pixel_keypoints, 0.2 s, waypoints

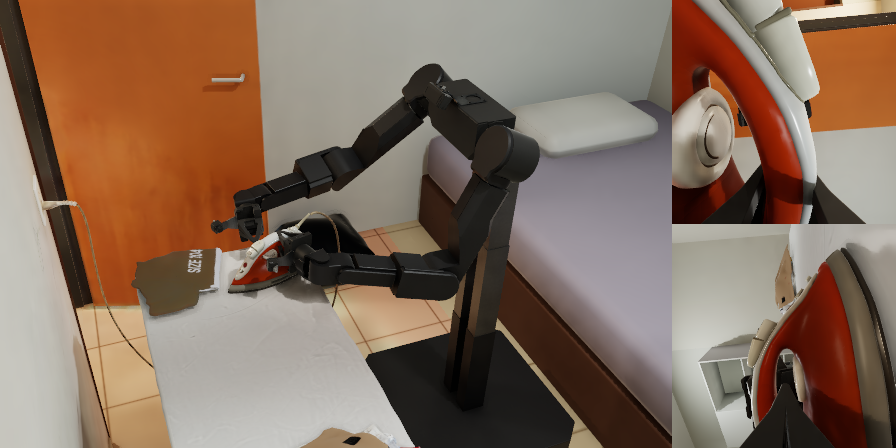R -218 41 1896, 26 57 -78, 6 79 61, 0. L -147 36 1871, -64 -45 62, 9 -85 -52, 24. Camera 1181, 0 -83 -56

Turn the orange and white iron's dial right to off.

R414497487421531486422540486 L474555505446519509446528503
